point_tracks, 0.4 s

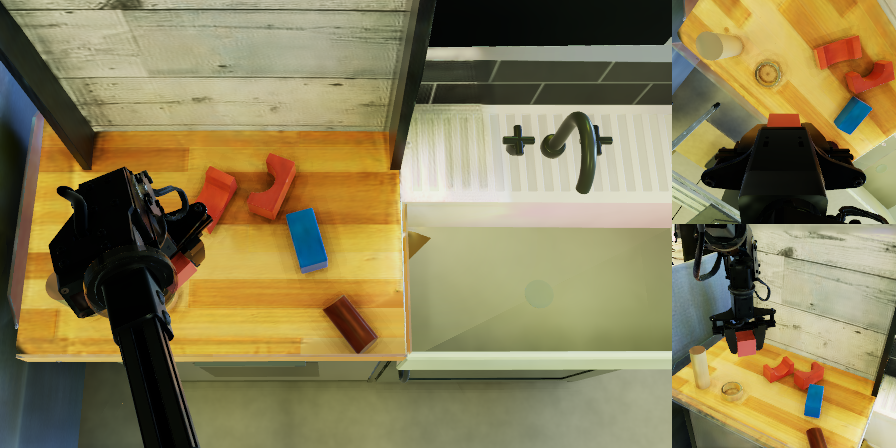R -139 36 595, 0 30 95, 70 -68 22, 29. Camera 817, 1 -30 -95
0: (131.5, 223.4, 0.481)
1: (148.6, 287.5, 0.590)
2: (192.3, 246.8, 0.600)

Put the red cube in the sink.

0: (239.2, 224.4, 0.494)
1: (239.6, 280.6, 0.604)
2: (273.6, 251.7, 0.612)
